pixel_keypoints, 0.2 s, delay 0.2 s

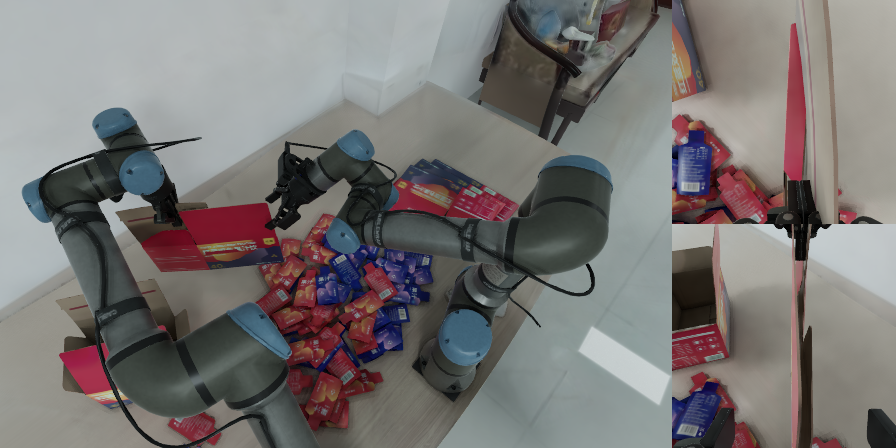R -175 -25 996, -75 46 47, -9 -78 62, 85. L -410 -6 1000, 7 62 78, -9 -78 62, 3. Camera 1097, 0 -62 -78

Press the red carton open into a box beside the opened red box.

R461449501428506502429464498 L322449504342493501340501506
